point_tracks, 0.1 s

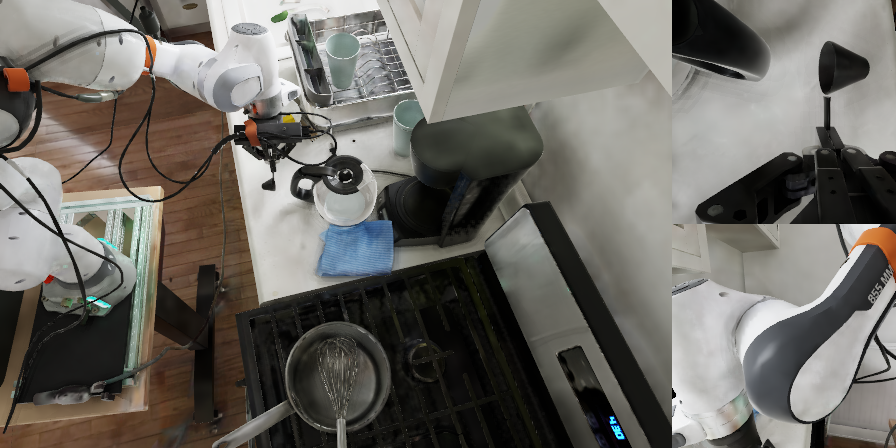R -156 -144 1071, 1 65 76, -100 6 -4, 3. Camera 958, 0 -44 -90
0: (266.8, 126.4, 0.980)
1: (277.8, 165.8, 1.072)
2: (268.7, 166.3, 1.071)

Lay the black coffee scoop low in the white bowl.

0: (263.8, 122.1, 0.965)
1: (273.6, 161.1, 1.060)
2: (265.6, 160.6, 1.060)
